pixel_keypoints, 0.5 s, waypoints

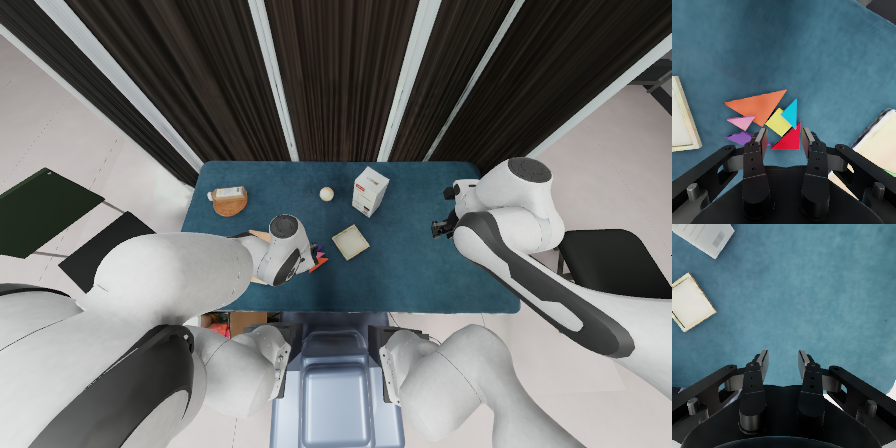R 344 33 680, 0 40 92, 100 -3 2, 36. L -130 132 823, -1 39 92, -90 40 -18, 41. Camera 879, 0 -40 -92

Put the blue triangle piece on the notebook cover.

R628492500596516500616515500 L461543486460561488472552486
